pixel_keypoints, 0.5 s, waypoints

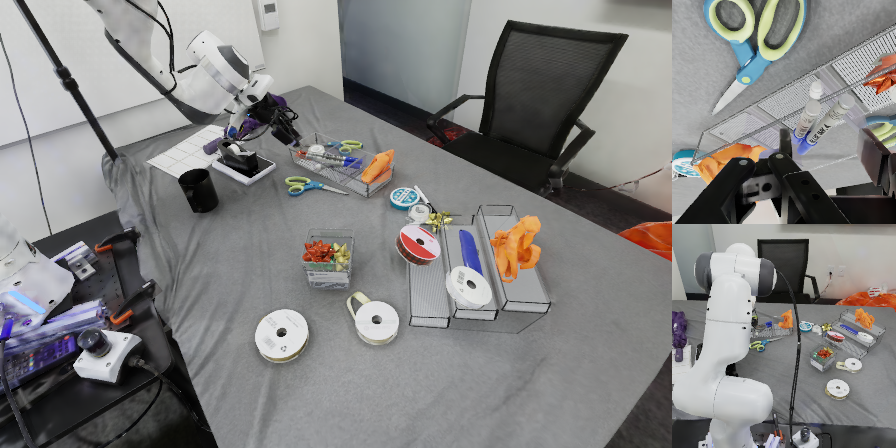R -109 -236 974, 61 53 59, -12 -67 73, 52. Camera 599, -8 -73 -68

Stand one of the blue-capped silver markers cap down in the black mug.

R436334506467386507466370501
